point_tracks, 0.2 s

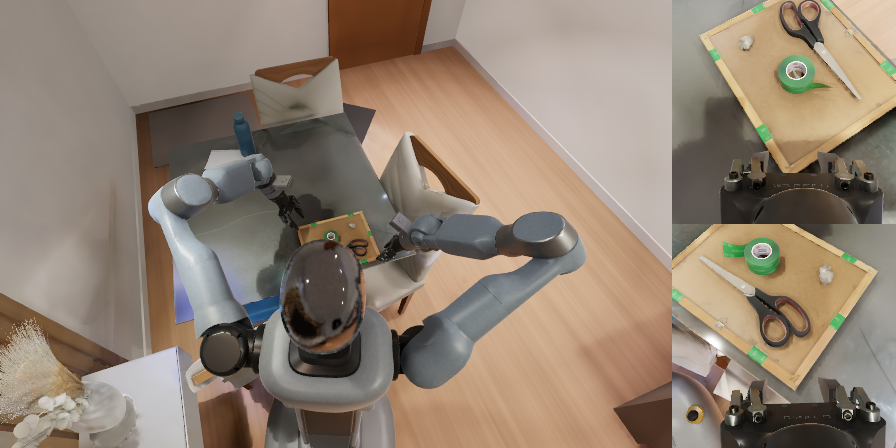R 165 105 1296, -34 29 89, 58 -68 45, 56. L -138 -5 1354, 39 57 72, -28 82 -50, 55. Camera 1198, 0 -55 -83
0: (397.9, 244.9, 1.189)
1: (376.0, 260.4, 1.279)
2: (386.9, 245.5, 1.313)
10: (284.3, 203.2, 1.267)
11: (296.5, 230.8, 1.335)
12: (303.0, 214.6, 1.373)

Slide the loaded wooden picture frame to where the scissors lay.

0: (397.9, 245.0, 1.189)
1: (375.9, 260.5, 1.279)
2: (386.9, 245.5, 1.313)
10: (282.6, 203.2, 1.271)
11: (294.9, 230.9, 1.339)
12: (301.6, 214.6, 1.376)
